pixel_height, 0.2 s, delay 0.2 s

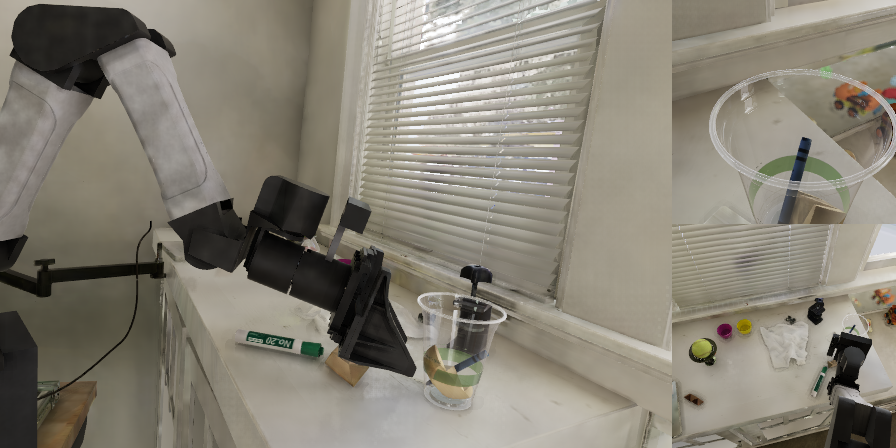R 95 205 463, 96 28 -4, -4 0 -100, 74. Camera 248, 1 14 99, 99 -10 0

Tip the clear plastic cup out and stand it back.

R431354049499501486500
